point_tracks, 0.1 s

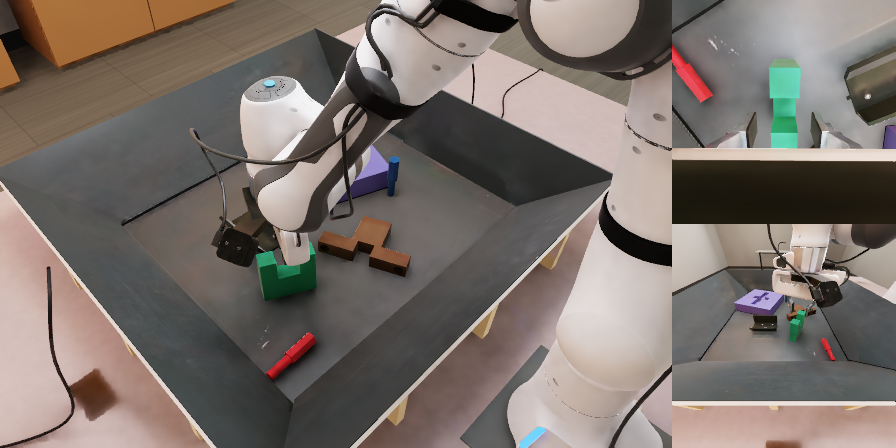R -87 36 916, 0 70 72, -32 -68 66, 52. Camera 803, 0 -70 -72
0: (279.7, 193.1, 0.830)
1: (290.3, 260.9, 0.892)
2: (279.4, 230.8, 0.940)

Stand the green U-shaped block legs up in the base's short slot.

0: (281.3, 206.4, 0.851)
1: (291.3, 271.8, 0.913)
2: (280.6, 241.9, 0.960)
